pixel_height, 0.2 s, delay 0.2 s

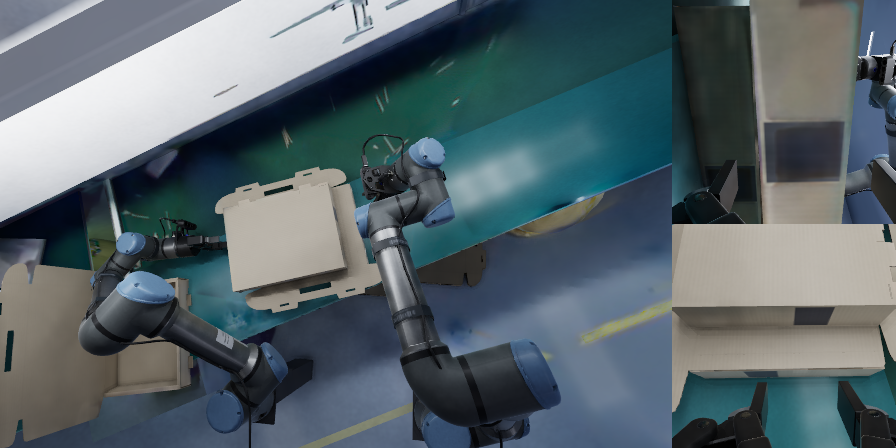R -99 1088 314, -54 84 -11, -20 0 98, 49. L -605 1215 235, 100 0 9, 0 -100 0, 88. Camera 1323, -17 96 22, 98 18 0

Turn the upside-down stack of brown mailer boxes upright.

R368202235500500500501 L240240109
